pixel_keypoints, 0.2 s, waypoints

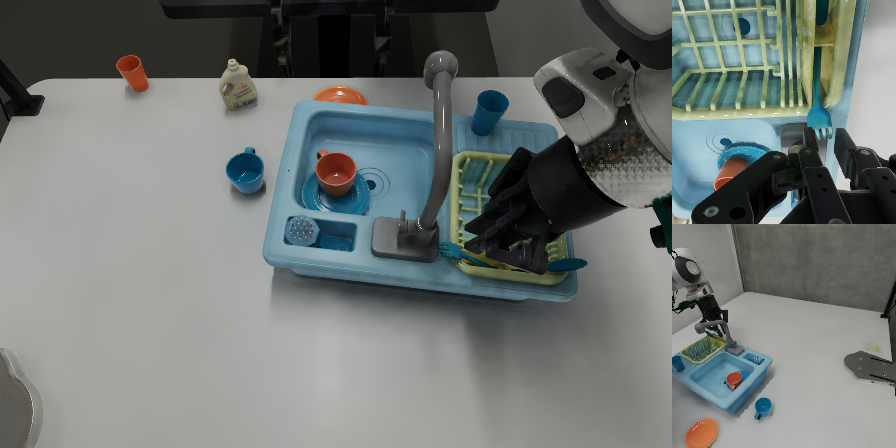R 158 13 476, -33 37 86, -19 87 -45, 21. Camera 590, 0 -46 -89

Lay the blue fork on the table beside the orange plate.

R724447503640492504639547500
